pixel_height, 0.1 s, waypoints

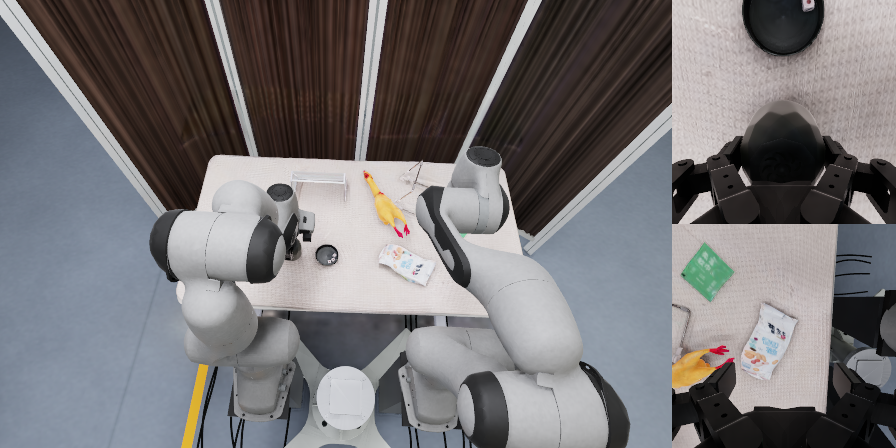R 315 937 492, 1 100 -3, -3 -3 -100, 85. L -136 1167 563, 0 100 0, -3 0 -100, 67. Camera 1241, 1 87 49, 100 -2 0

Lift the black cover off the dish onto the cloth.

L285248059501500500460
